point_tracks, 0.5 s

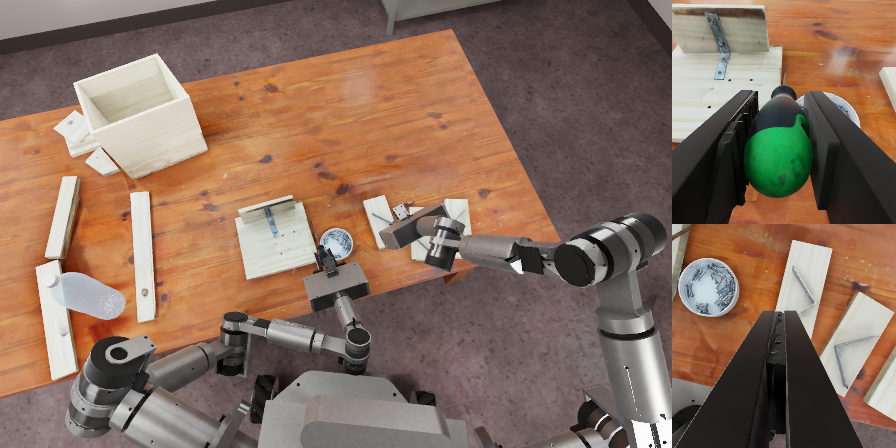R 153 8 1062, -21 2 98, 87 -45 19, 0. L -32 88 1094, -26 -51 82, 95 -28 13, 25. Camera 1172, 1 -38 -92
0: (414.0, 226.7, 0.945)
1: (392.3, 228.9, 1.061)
2: (398.8, 225.4, 1.064)
10: (335.9, 285.9, 0.995)
11: (332.0, 254.9, 1.097)
12: (315.8, 259.8, 1.091)

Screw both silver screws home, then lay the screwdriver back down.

0: (414.0, 226.7, 0.945)
1: (392.3, 228.9, 1.061)
2: (398.9, 225.3, 1.064)
10: (337.3, 295.0, 1.028)
11: (329.0, 265.1, 1.127)
12: (322.0, 267.3, 1.124)
